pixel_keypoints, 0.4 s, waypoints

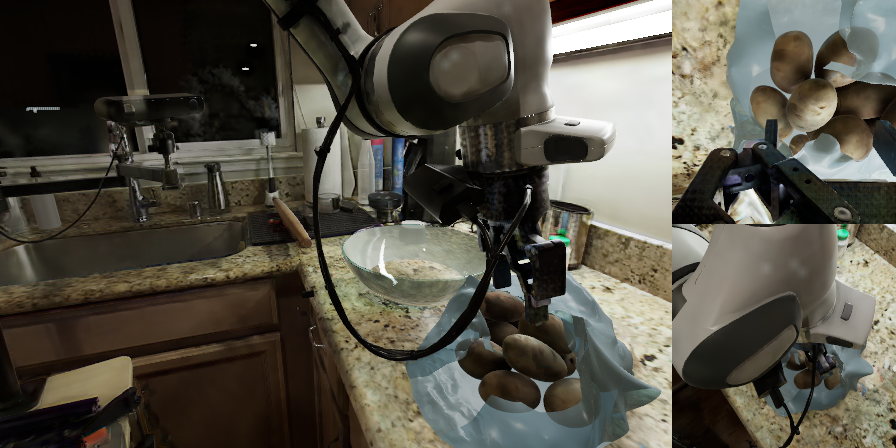R 219 91 413, 23 92 31, -3 -31 95, 73. Camera 361, -3 -95 -31

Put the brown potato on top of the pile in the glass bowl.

R681521533713691529668621532
